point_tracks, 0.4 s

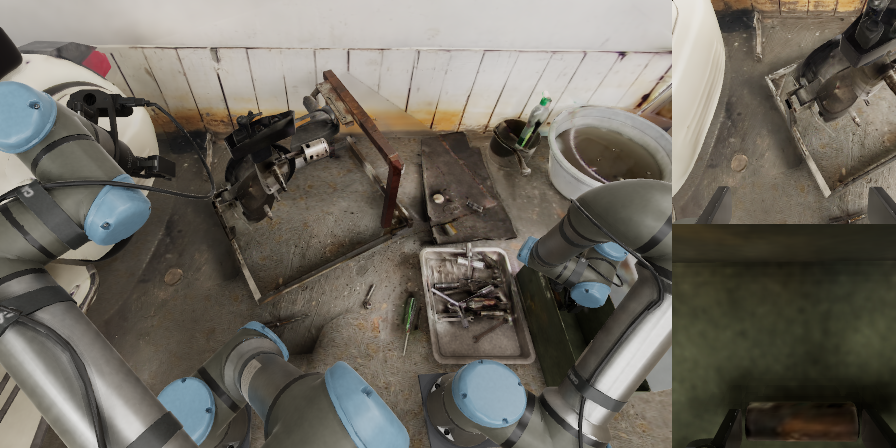R 707 234 1207, 1 57 82, -1 -82 57, 79. L -358 -90 707, -4 6 100, 100 -2 4, 88. Camera 1162, -1 -56 -83
0: (576.5, 280.6, 1.108)
1: (562.5, 312.1, 1.179)
2: (552.0, 283.1, 1.235)
10: (108.9, 161.3, 0.588)
11: (174.1, 175.6, 0.709)
12: (115.6, 176.4, 0.705)

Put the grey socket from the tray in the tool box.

0: (591.9, 265.5, 1.034)
1: (576.0, 300.0, 1.105)
2: (564.1, 269.6, 1.161)
